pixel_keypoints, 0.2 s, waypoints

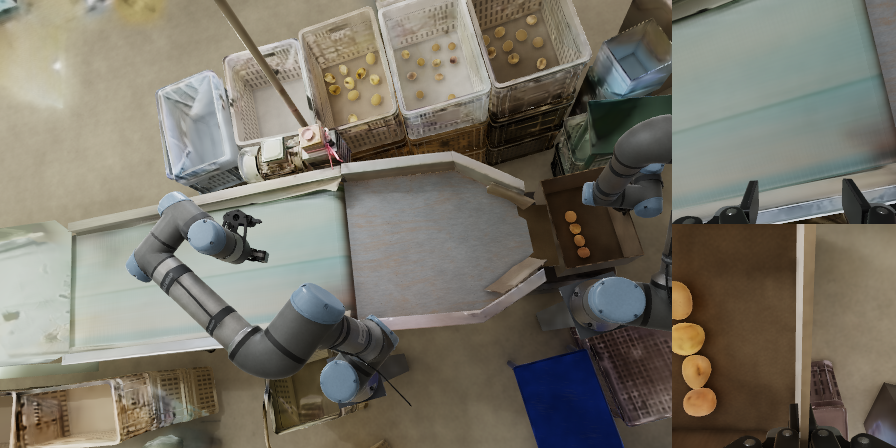R 1061 -46 1753, 26 46 85, 96 -21 -18, 5. L -240 96 1377, 18 22 96, 97 13 -21, 61. Camera 1607, -27 -23 -94

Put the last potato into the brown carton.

R780461510770486509775485510 L401539500429553501405547500
